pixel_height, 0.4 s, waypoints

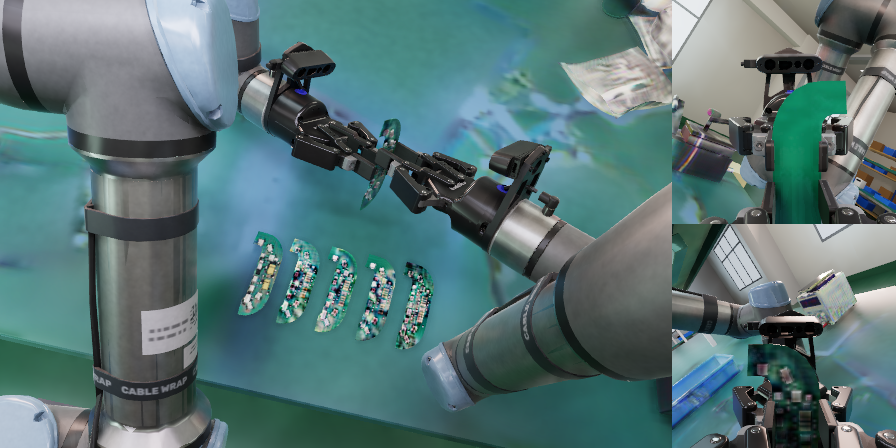R 100 654 423, -73 18 66, 64 50 58, 33. L 80 681 422, 73 -19 -66, -65 -50 -57, 33. Camera 861, 4 89 45, 100 -4 0

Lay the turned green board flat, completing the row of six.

R392155207500500500485 L374167180500500500518
